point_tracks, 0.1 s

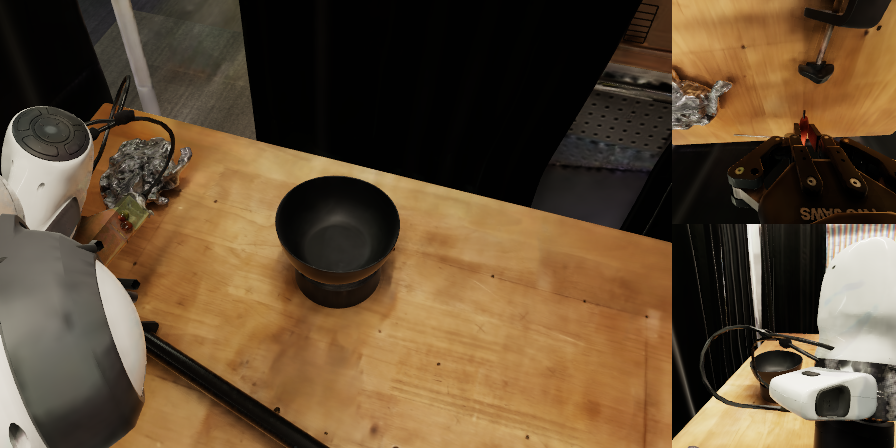R -413 45 923, -40 39 83, -44 71 -54, 14. Camera 834, 0 -61 -79
0: (39.6, 222.5, 0.823)
1: (45.3, 247.3, 0.932)
2: (28.4, 265.5, 0.914)

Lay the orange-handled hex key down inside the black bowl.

0: (37.3, 223.4, 0.813)
1: (40.3, 252.7, 0.918)
2: (30.2, 263.5, 0.907)
